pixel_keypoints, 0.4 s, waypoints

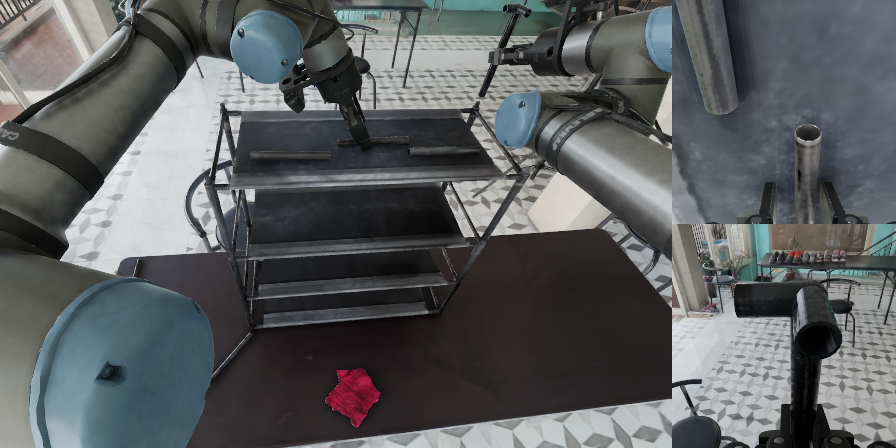R 333 -344 683, -31 -38 87, 95 -20 25, 14. L 56 -167 661, 39 57 73, -13 -75 65, 32. Camera 945, 6 -66 -75

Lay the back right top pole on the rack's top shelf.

R708249488652255491661254487 L506282479526353479531373484
